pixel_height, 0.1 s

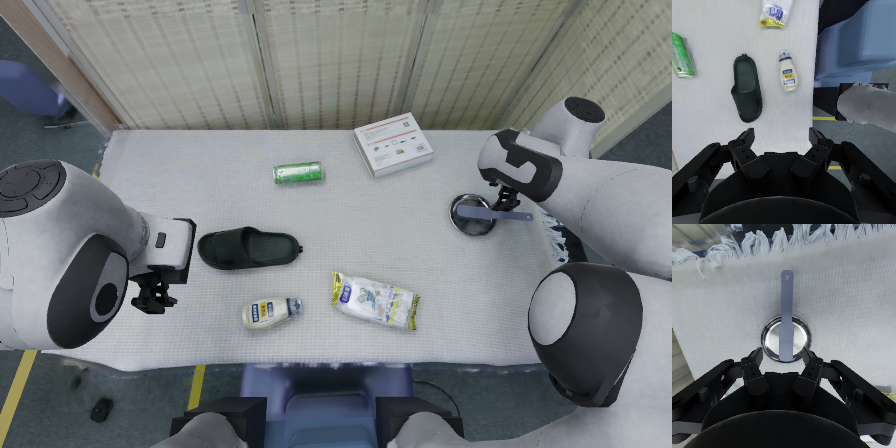R 435 772 400, 0 100 1, -13 1 -99, 63. L -279 597 139, -1 100 -2, 0 -2 -100, 85. Camera 903, 2 93 38, 100 -2 0

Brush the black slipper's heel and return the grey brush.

R496197134498501499501
